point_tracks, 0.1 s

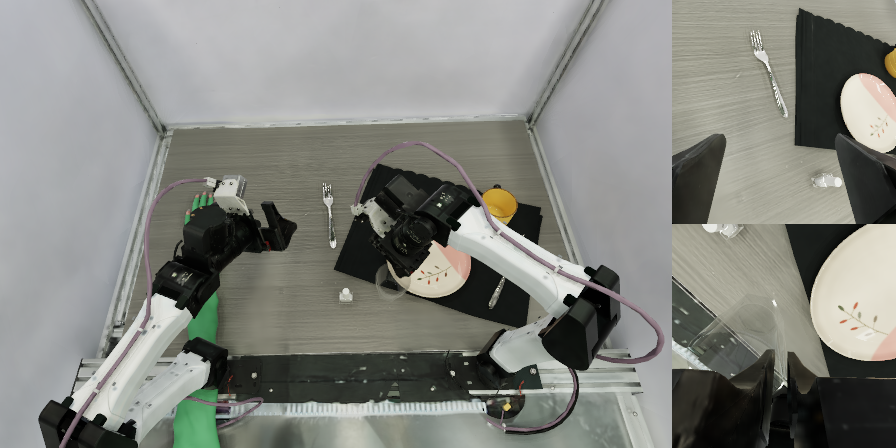R 134 92 843, -25 38 89, 63 -64 45, 7. L -134 -3 844, 44 -53 72, 87 3 -50, 87. Camera 945, -3 -50 -86
0: (426.0, 249.7, 0.736)
1: (396.6, 272.7, 0.837)
2: (403.7, 264.0, 0.849)
10: (236.7, 256.7, 0.757)
11: (292.8, 223.5, 0.817)
12: (252.5, 221.9, 0.871)

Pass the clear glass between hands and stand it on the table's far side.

0: (411.3, 219.7, 0.747)
1: (386.6, 245.5, 0.850)
2: (392.7, 239.8, 0.858)
10: (257.2, 269.3, 0.780)
11: (316.7, 242.1, 0.825)
12: (277.4, 223.1, 0.873)
